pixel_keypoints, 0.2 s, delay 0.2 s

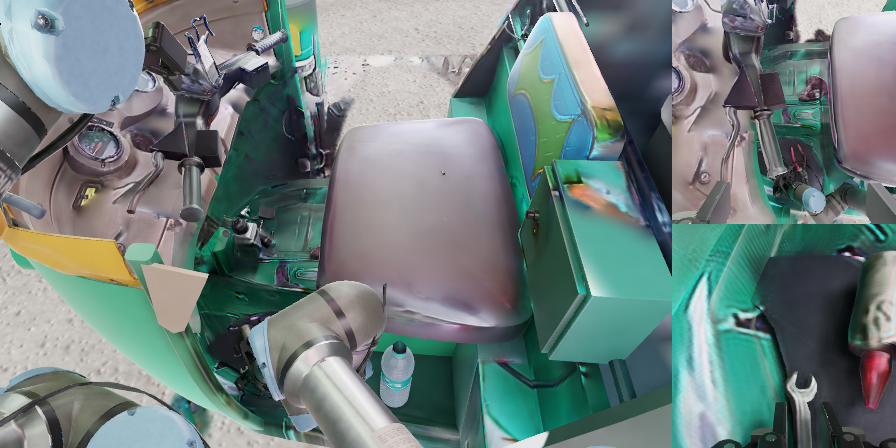R -240 413 1314, -42 32 85, 71 -46 53, 24. L -238 -173 582, 8 21 97, 100 5 -9, 87. Camera 840, -5 -67 -74

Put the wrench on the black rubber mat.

R427718502409728503420716500 L251200500352293500265290500
